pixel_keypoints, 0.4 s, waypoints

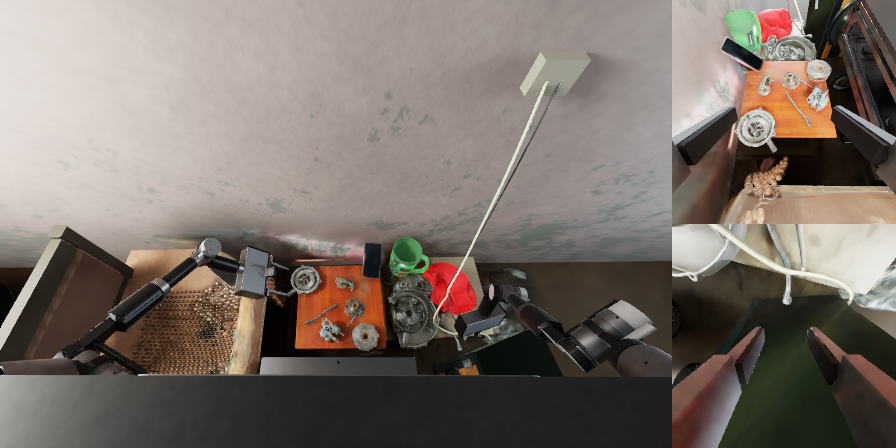R 504 417 1079, 8 72 69, 96 -23 13, 36. L -182 199 1005, 72 35 60, 1 86 -52, 82. Base. Camera 1226, -1 -52 -85

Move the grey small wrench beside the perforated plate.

R641647516625674514641666516 L418572501 B500500500
